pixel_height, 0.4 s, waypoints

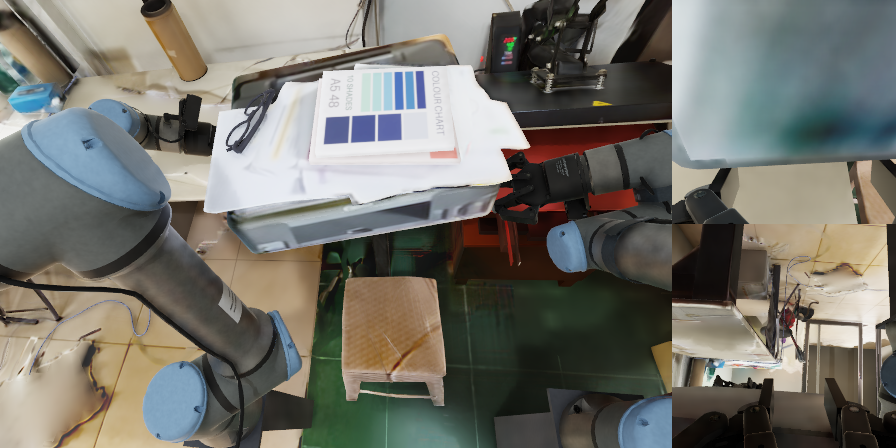R 179 616 375, -90 42 8, -6 7 -100, 36. L -263 619 560, 92 38 5, 6 -1 -100, 86. Camera 936, -13 87 48, 99 15 0

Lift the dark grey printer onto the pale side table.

R468192322501500501499 L258142315501501501501
